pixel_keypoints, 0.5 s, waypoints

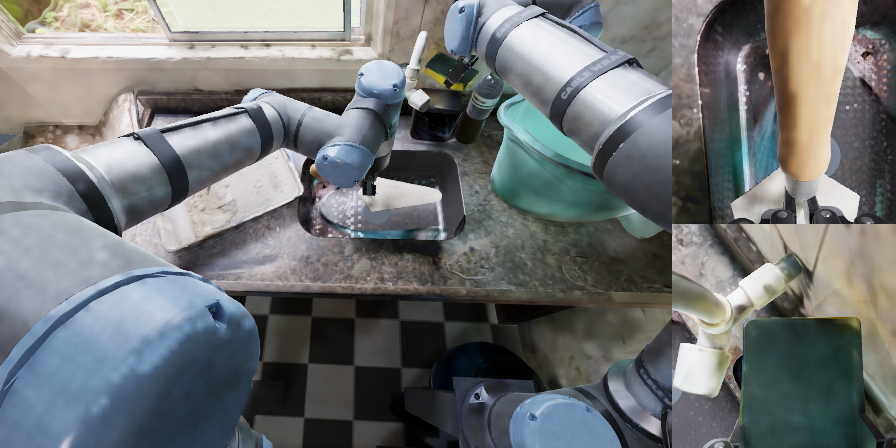R 287 -359 767, -19 23 95, 62 -73 30, 71. L 74 -88 759, 2 40 91, 7 -91 40, 9. Camera 743, -3 -44 -90

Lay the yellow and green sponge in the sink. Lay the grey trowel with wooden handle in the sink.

R650220500612289508623270492 L531468722528492689528502696
